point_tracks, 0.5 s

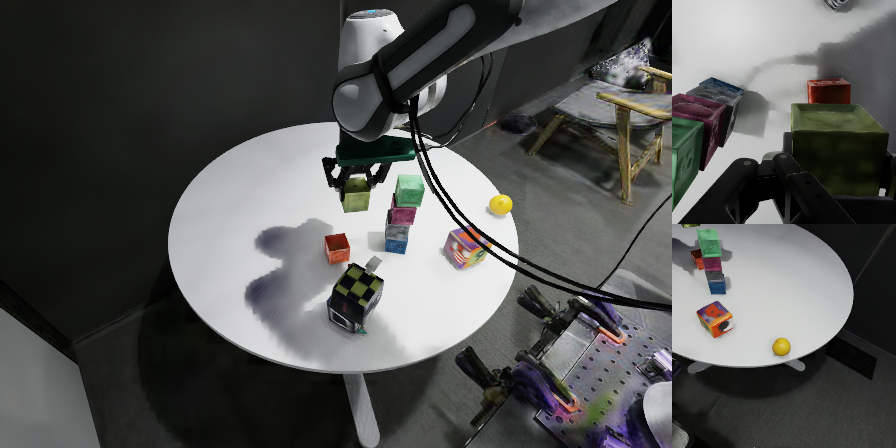R 40 -63 739, -2 71 70, -99 10 -13, 54. Camera 687, 1 -71 -71
0: (358.2, 146.9, 0.654)
1: (371.1, 193.6, 0.743)
2: (337.7, 196.6, 0.734)

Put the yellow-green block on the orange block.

0: (341.6, 176.7, 0.710)
1: (347.2, 217.0, 0.798)
2: (333.3, 219.1, 0.792)
